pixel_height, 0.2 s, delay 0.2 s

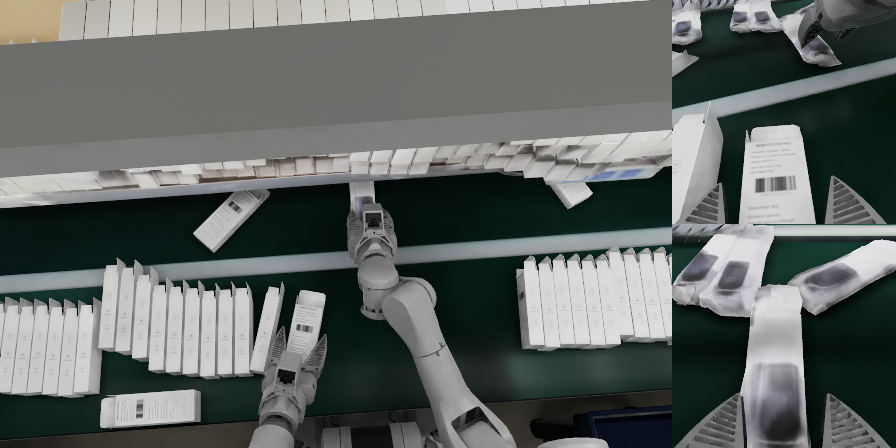R 54 1284 496, -2 71 70, 100 -1 4, 61. L -90 1264 212, 13 64 76, 98 2 -19, 79. Camera 1313, -1 94 35, 100 2 0

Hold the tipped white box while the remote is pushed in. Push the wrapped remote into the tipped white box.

R367217019500500500501 L304334037501500498501
